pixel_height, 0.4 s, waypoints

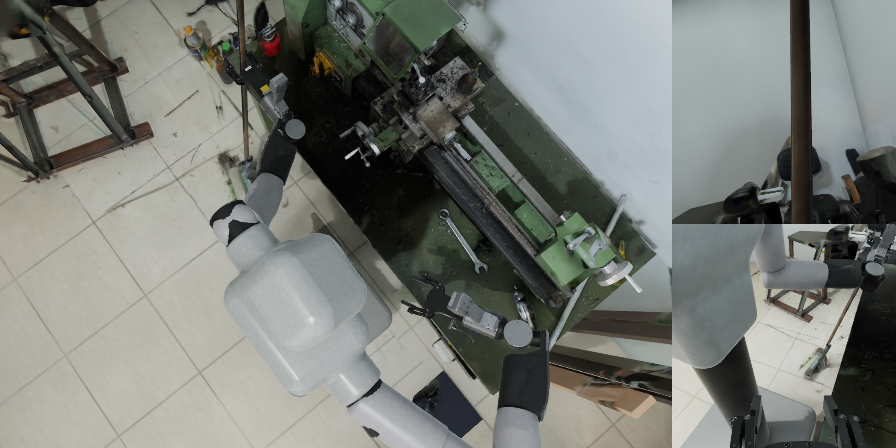R 189 1125 26, -83 42 38, 45 7 89, 59. L -283 1183 685, -61 -23 75, 73 19 65, 52. Camera 1329, 0 99 17, 100 0 0

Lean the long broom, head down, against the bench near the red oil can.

R413291204500501500501 L244065151500500501501
